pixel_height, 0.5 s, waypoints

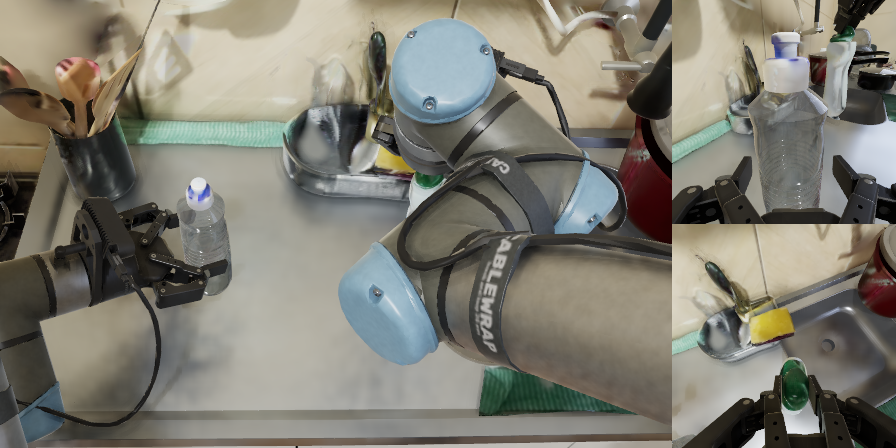R 154 581 507, 20 86 47, 92 0 -40, 32. L -123 729 485, 79 30 53, 55 2 -83, 87. Camera 830, 5 81 58, 100 -6 0

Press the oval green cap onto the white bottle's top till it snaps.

R398175245499488500468 L210240102500500500501
